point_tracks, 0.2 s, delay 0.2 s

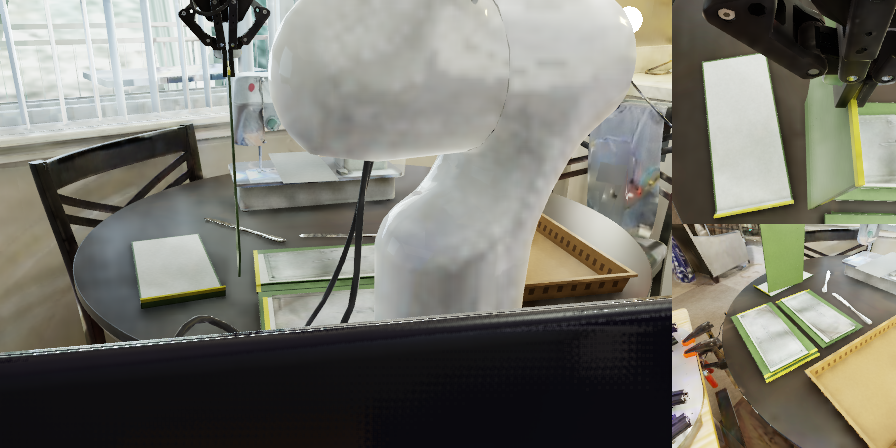R -155 -225 890, 1 94 33, 98 -7 16, 4. Camera 433, 0 -94 -34
0: (222.4, -21.6, 0.850)
1: (220.1, 68.2, 0.888)
2: (236.9, 67.7, 0.892)

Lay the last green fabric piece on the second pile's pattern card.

0: (231.2, 2.2, 0.867)
1: (229.4, 89.1, 0.907)
2: (243.2, 88.7, 0.910)
